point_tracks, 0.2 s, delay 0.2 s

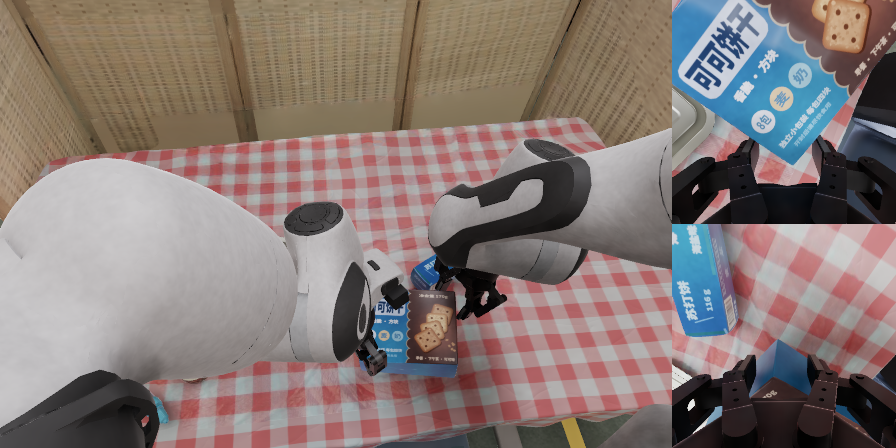R 203 131 810, -19 67 71, 54 68 -50, 47. L 44 213 763, 21 68 70, 53 52 -67, 48. Camera 837, 1 -58 -81
0: (481.8, 256.3, 0.724)
1: (440.7, 285.1, 0.827)
2: (466.4, 314.5, 0.793)
10: (348.9, 314.9, 0.678)
11: (375.4, 369.8, 0.740)
12: (351.7, 340.4, 0.785)

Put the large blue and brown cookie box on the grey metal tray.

0: (432.6, 255.9, 0.713)
1: (394.5, 284.5, 0.814)
2: (417.1, 315.4, 0.780)
10: (310.4, 295.9, 0.669)
11: (341.0, 353.2, 0.731)
12: (320.9, 323.4, 0.777)
